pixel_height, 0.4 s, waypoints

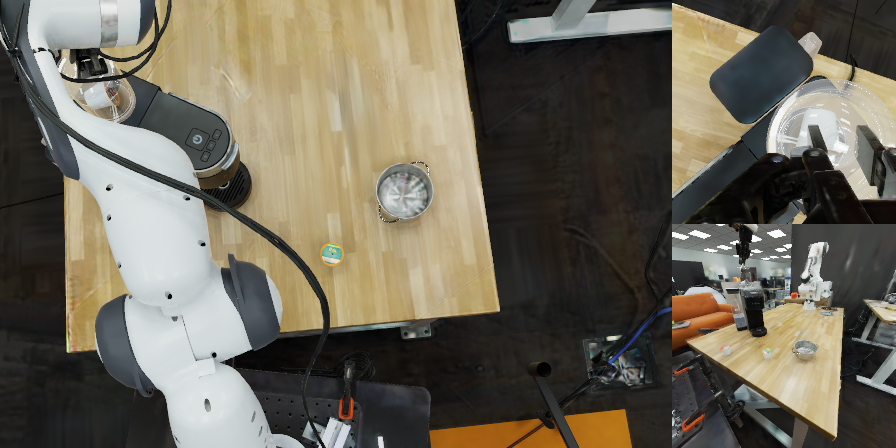R -399 1014 471, -36 92 -16, -42 0 91, 28. Camera 1471, 0 98 21, 100 0 0

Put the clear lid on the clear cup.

R082066460500500497473
